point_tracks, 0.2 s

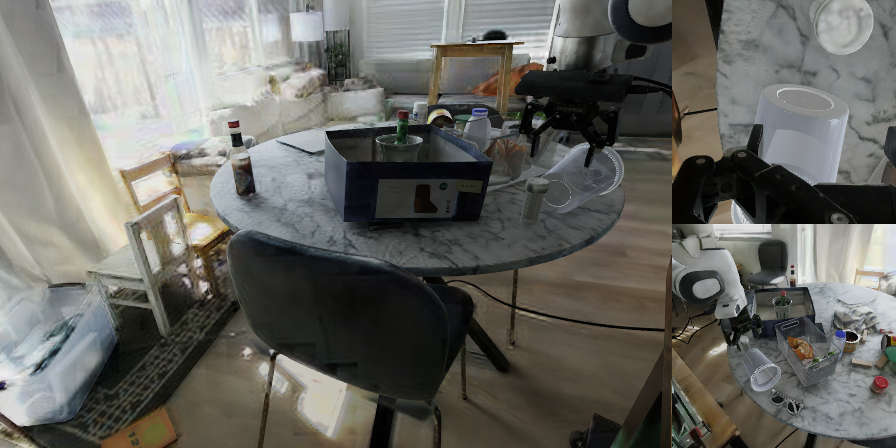R 417 -117 668, 15 82 55, -70 -31 65, 87. Camera 336, -5 -88 -47
0: (573.5, 95.6, 0.602)
1: (593.0, 167.0, 0.633)
2: (529.3, 155.8, 0.702)

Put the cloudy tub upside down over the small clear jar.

0: (580.7, 103.8, 0.594)
1: (600.1, 175.2, 0.627)
2: (533.6, 163.9, 0.693)
